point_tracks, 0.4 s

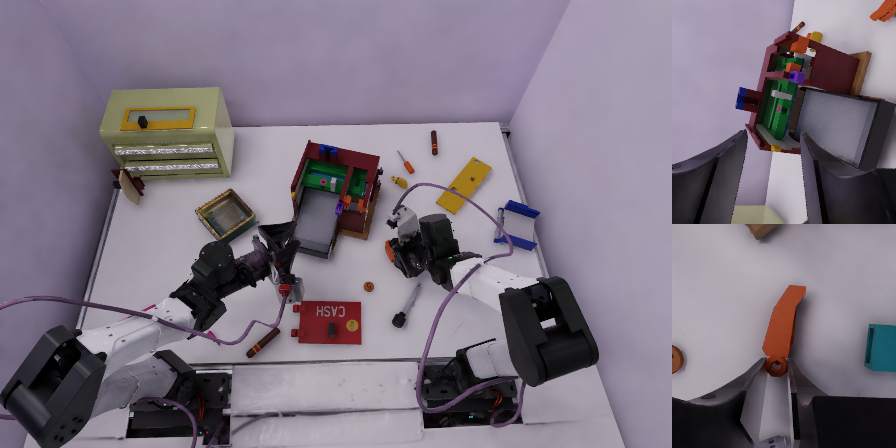R 157 89 1031, -45 -9 89, 77 -54 33, 17. L -87 24 874, 84 -40 37, 12 81 58, 44. Camera 958, 1 -51 -86
0: (430.9, 269.3, 0.924)
1: (393.9, 264.4, 1.025)
2: (404.8, 255.9, 1.037)
10: (241.8, 260.1, 0.829)
11: (297.3, 247.5, 0.893)
12: (291.8, 223.3, 0.856)

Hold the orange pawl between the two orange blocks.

0: (431.7, 265.4, 0.893)
1: (393.8, 258.2, 0.992)
2: (399.8, 253.8, 1.000)
10: (238.9, 248.1, 0.788)
11: (297.4, 229.3, 0.844)
12: (283.3, 202.1, 0.823)
